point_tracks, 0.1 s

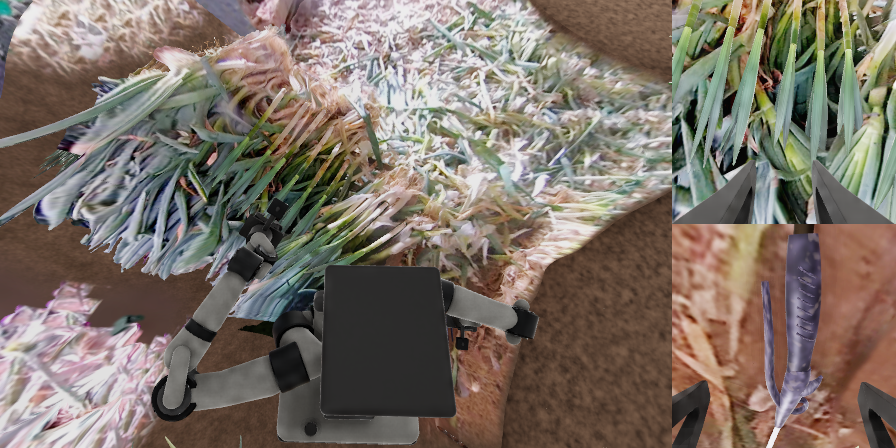R 469 402 1444, 0 46 89, -100 -8 4, 89. L -189 -11 1015, 4 -42 91, 84 51 20, 33. Camera 1558, 0 -46 -89
0: (462.9, 317.8, 1.337)
1: (467.3, 325.9, 1.441)
2: (439.8, 323.4, 1.446)
10: (258.6, 239.9, 0.906)
11: (276.9, 225.0, 1.020)
12: (260.3, 215.2, 1.010)

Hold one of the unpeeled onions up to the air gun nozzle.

0: (462.0, 317.7, 1.349)
1: (464.4, 325.9, 1.453)
2: (441.0, 323.7, 1.457)
10: (258.6, 239.9, 0.906)
11: (277.0, 225.0, 1.020)
12: (260.2, 215.2, 1.010)
